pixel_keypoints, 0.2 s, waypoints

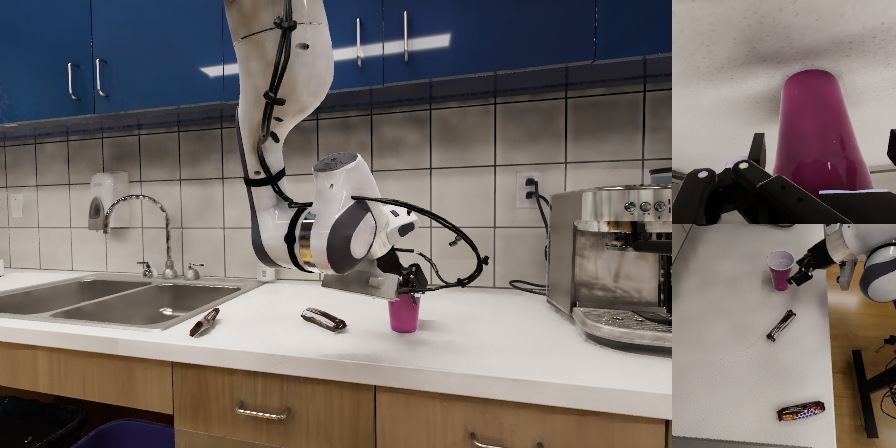R 123 154 680, 36 72 59, -85 -2 53, 87. Camera 444, -1 -100 -3

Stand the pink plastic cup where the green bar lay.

R552564553591620552544609548
